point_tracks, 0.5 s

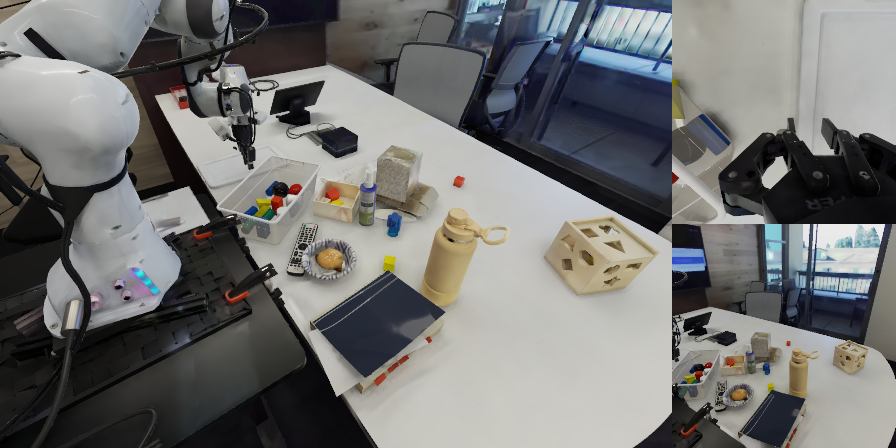R -331 -227 1212, -2 77 63, -54 -54 65, 40. Camera 684, 0 -75 -66
0: (243.5, 133.9, 1.136)
1: (251.4, 167.5, 1.193)
2: (245.7, 160.8, 1.232)

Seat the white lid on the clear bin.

0: (245.7, 141.6, 1.166)
1: (254.4, 173.6, 1.226)
2: (248.5, 166.7, 1.264)
